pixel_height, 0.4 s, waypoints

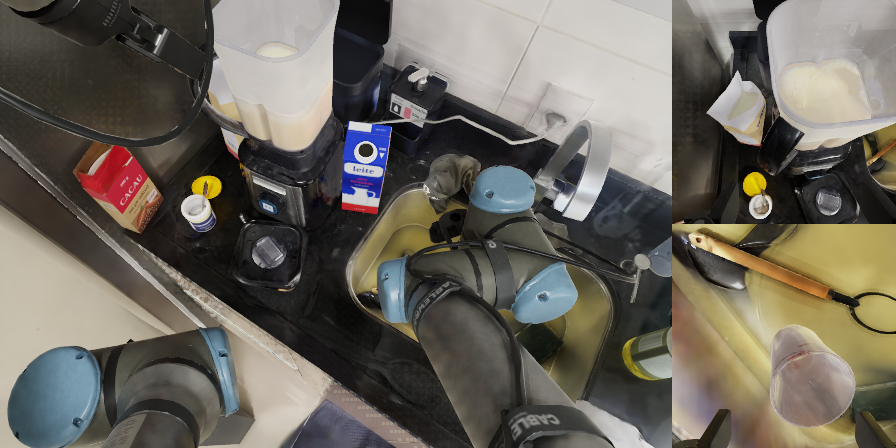R 235 775 219, 7 98 -21, 93 1 37, 87. L -183 358 393, 27 88 40, 83 0 -55, 88. Camera 939, 0 89 45, 100 0 0

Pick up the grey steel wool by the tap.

R474308179539490532501
